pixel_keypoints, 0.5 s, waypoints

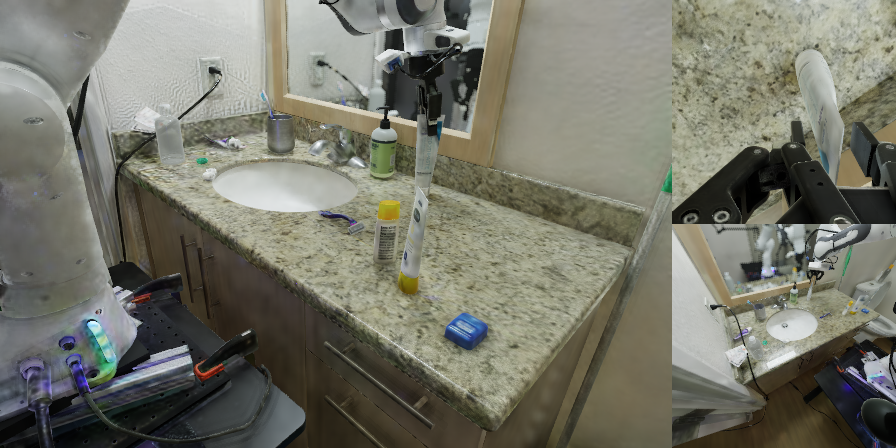R 216 -220 949, 16 88 45, -3 -45 89, 39. Camera 388, 2 -89 -45

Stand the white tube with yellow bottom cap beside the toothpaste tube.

R589211455596303448588296465
